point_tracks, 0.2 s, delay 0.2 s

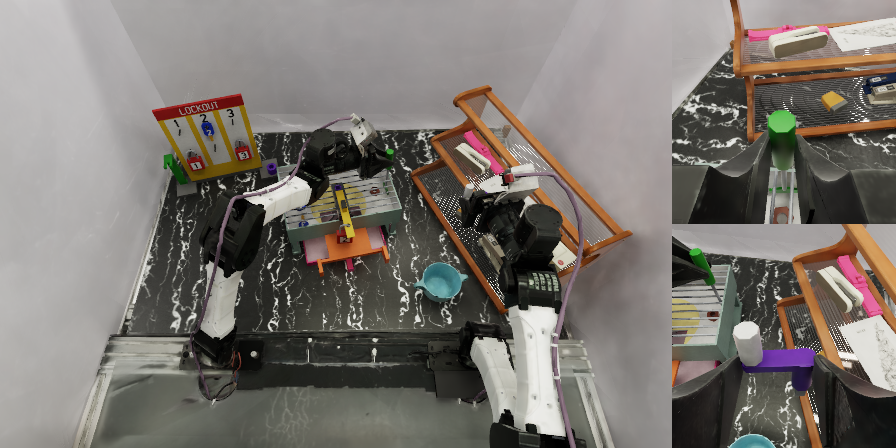R 304 -57 797, -17 -75 64, 98 -16 8, 57. L 135 -170 957, 96 -26 14, 29 82 -49, 18. Camera 962, -2 -51 -86
0: (502.8, 240.9, 0.720)
1: (460.3, 200.2, 0.794)
2: (494.2, 194.9, 0.800)
10: (343.8, 169.2, 0.941)
11: (390.7, 163.8, 0.948)
12: (385.4, 153.0, 0.966)

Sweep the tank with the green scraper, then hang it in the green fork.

0: (502.8, 241.0, 0.720)
1: (469.3, 198.8, 0.796)
2: (485.2, 196.3, 0.799)
10: (335.8, 171.3, 0.940)
11: (381.7, 163.3, 0.950)
12: (379.1, 157.5, 0.960)
